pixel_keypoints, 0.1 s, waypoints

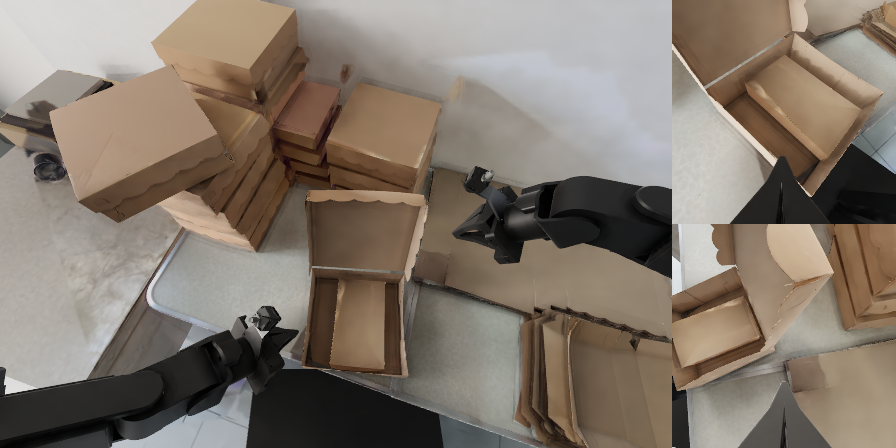R 211 17 508, -52 21 83, 48 -73 49, 0. L -77 194 522, 67 -7 74, 60 63 -48, 0. Base. Camera 692, 0 -50 -86

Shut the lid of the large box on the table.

R703465505625503499628490499 L391713504459673496453658495 B500500500
